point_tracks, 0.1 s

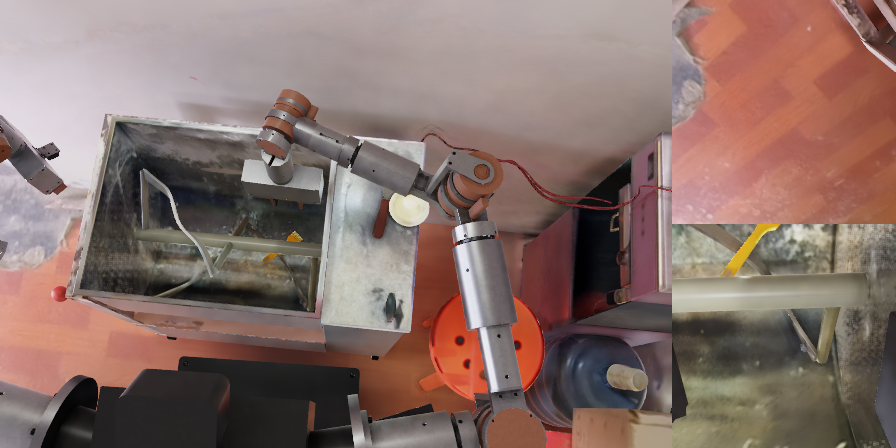R -97 -50 1286, 1 28 96, 99 13 -5, 46. L -603 -103 1319, 0 28 96, 68 70 -20, 72. Camera 1265, 0 -28 -96
0: (282.9, 179.2, 1.171)
1: (272.3, 197.5, 1.288)
2: (304.3, 201.6, 1.285)
10: (19.8, 152.5, 1.203)
11: (60.6, 189.9, 1.309)
12: (34.7, 159.9, 1.328)

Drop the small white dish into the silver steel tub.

0: (288.8, 172.4, 1.134)
1: (277.4, 191.4, 1.251)
2: (310.3, 195.6, 1.248)
